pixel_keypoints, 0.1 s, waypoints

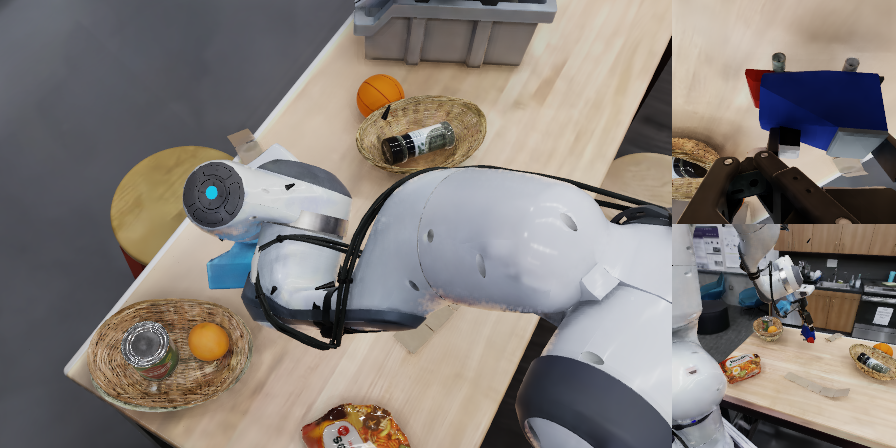R -90 -6 1024, 11 7 99, -99 3 11, 73. Camera 997, 0 -50 -87

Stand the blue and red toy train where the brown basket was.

R403498518424473521391487509
